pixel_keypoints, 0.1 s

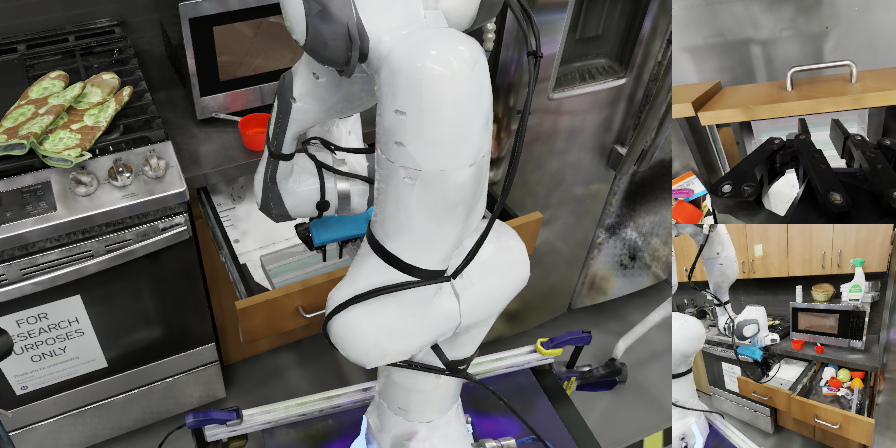R -9 55 1223, -2 67 74, -96 19 -20, 28. Camera 895, 0 -73 -68

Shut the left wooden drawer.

R495512480508571482480581479
